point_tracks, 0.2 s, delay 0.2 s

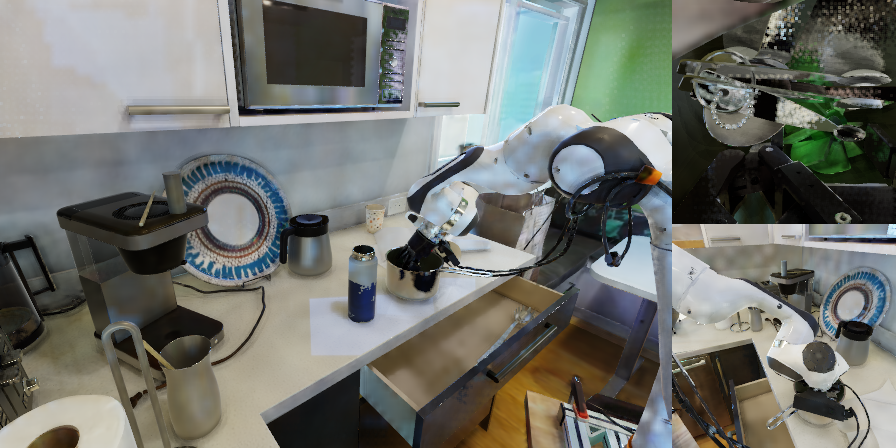R 182 168 1027, -52 79 33, -5 35 -93, 63. Camera 558, 0 -93 -36
0: (418.2, 248.6, 0.988)
1: (393.5, 271.9, 1.066)
2: (396.5, 285.5, 0.989)

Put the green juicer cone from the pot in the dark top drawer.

0: (420.1, 246.0, 0.980)
1: (395.3, 270.7, 1.051)
2: (397.8, 281.7, 0.988)
